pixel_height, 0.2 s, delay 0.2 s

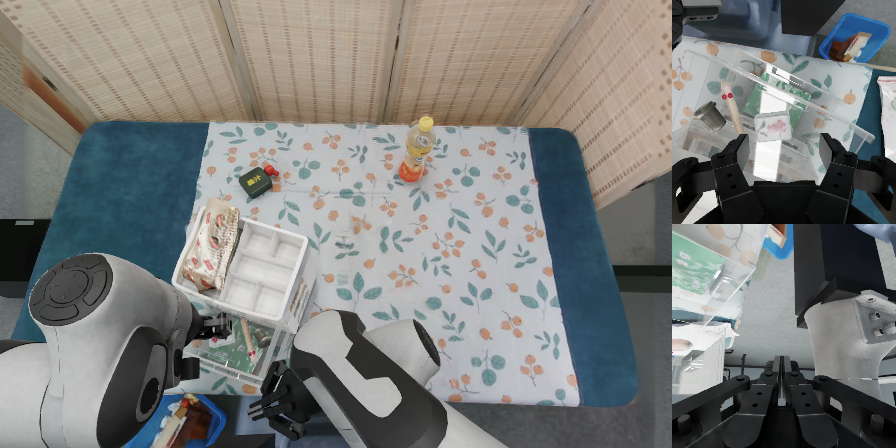R -139 704 -41, -79 54 -29, 34 0 -94, 1. L -237 646 76, 0 100 -1, -99 0 -14, 62. Camera 869, -1 92 40, 100 1 0

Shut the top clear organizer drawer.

R259410165500500500499 L211335205502501500501
